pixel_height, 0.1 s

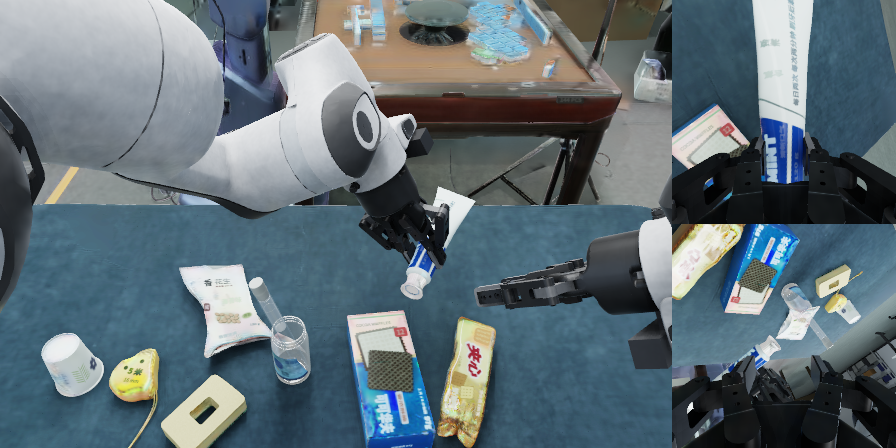R 182 447 371, -67 64 37, -71 -41 -57, 50. L 118 522 497, 48 87 -12, 77 -48 -43, 28. Camera 747, -1 68 73, 100 1 0

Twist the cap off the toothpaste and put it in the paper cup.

R503291300500500500499 L422268226471462502472
